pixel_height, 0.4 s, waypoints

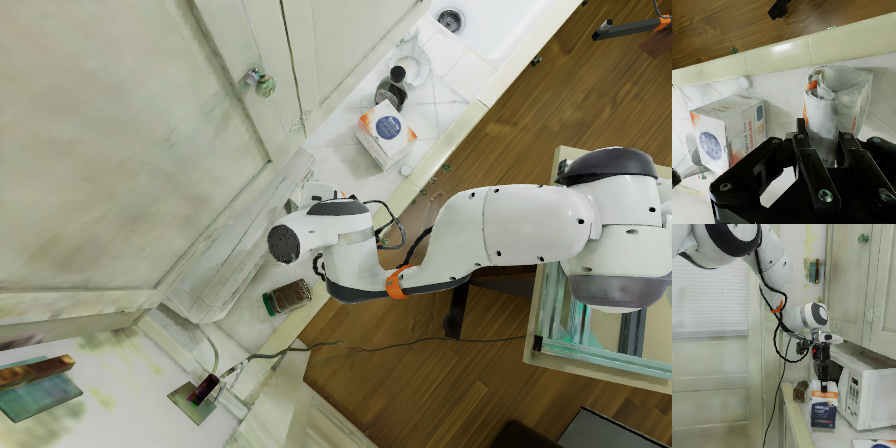R 32 1022 182, 34 88 32, -71 47 -53, 19. Camera 1201, 1 99 15, 100 -1 0

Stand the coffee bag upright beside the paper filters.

R358201242507496501481
